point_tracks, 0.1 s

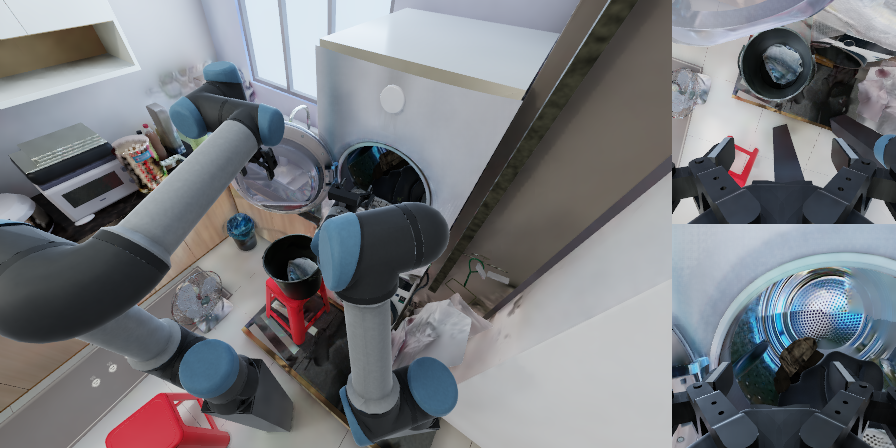R 73 -135 893, 37 -69 62, 93 30 -22, 85. L -240 -149 799, 5 66 75, 96 18 -23, 85. Camera 752, 3 -65 -76
0: (345.2, 207.4, 0.819)
1: (343.2, 180.6, 0.905)
2: (372.1, 188.6, 0.882)
10: (245.2, 140.2, 0.709)
11: (273.1, 177.8, 0.787)
12: (242.6, 173.1, 0.811)

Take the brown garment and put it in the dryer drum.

done
